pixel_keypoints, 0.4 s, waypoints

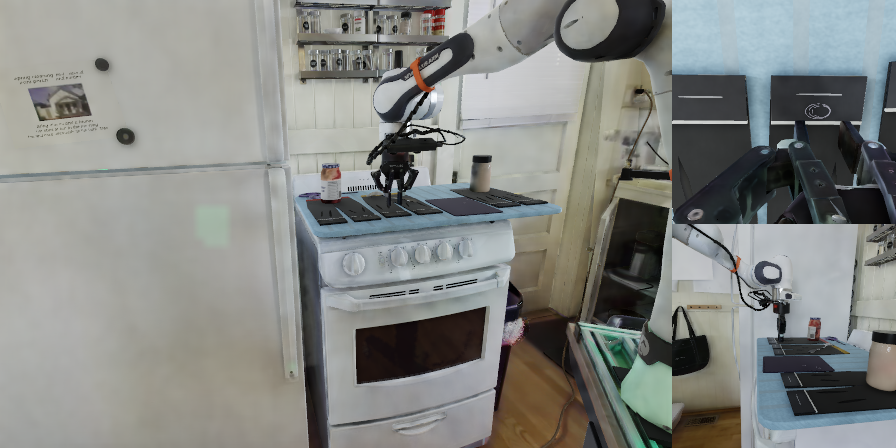R 168 -67 999, 3 96 28, -98 8 -18, 28. Camera 311, -4 -96 -28

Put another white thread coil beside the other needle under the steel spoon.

R603376538608438530594437543
